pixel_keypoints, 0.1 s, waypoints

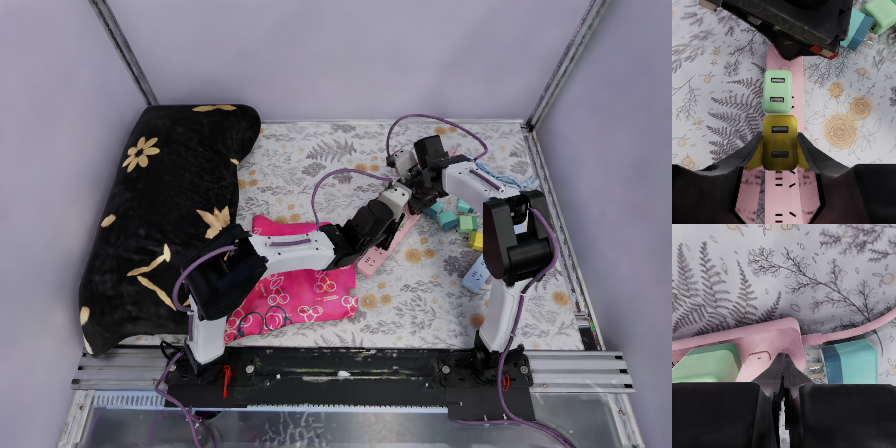R 201 -38 1073, -27 19 94, 77 -54 33, 0. L 131 6 994, 56 -33 76, 78 53 -34, 27. Camera 952, -2 -51 -86

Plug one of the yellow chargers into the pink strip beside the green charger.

R598468514572487513578482513 L528529502555506506548500498
